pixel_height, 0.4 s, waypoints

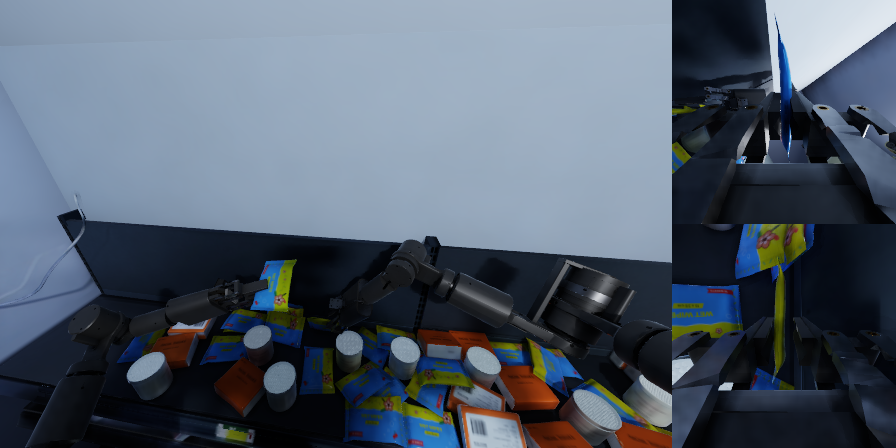R -9 578 504, -42 83 38, 12 -36 93, 22. L -171 379 424, 95 -25 17, -15 -88 -45, 8. Base. Camera 653, 0 44 90, 100 -1 0

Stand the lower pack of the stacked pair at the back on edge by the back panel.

R334311090535500495502 L263287274500500500494
